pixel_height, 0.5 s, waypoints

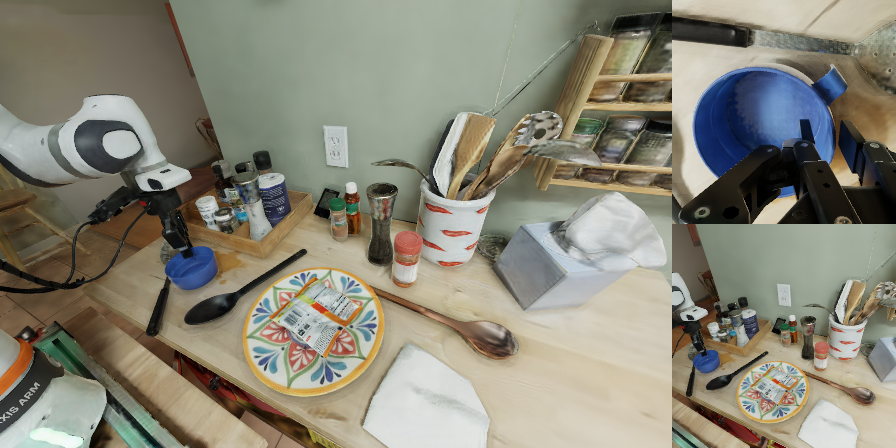R -404 398 481, 7 99 -13, -42 14 90, 26. Camera 449, -5 59 81, 100 8 0

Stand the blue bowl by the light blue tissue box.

R191251041500501501474
